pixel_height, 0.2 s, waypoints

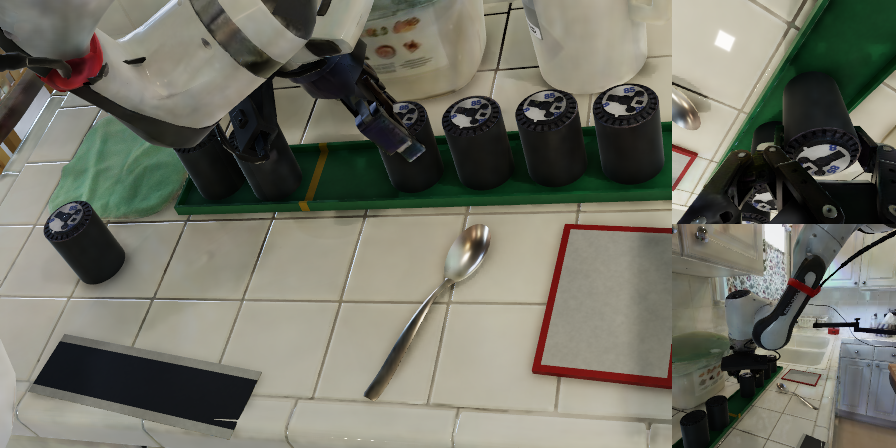R -135 640 732, 33 94 10, -27 -1 96, 61. Camera 708, -23 70 68, 95 31 0

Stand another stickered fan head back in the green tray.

R403132068500500500459
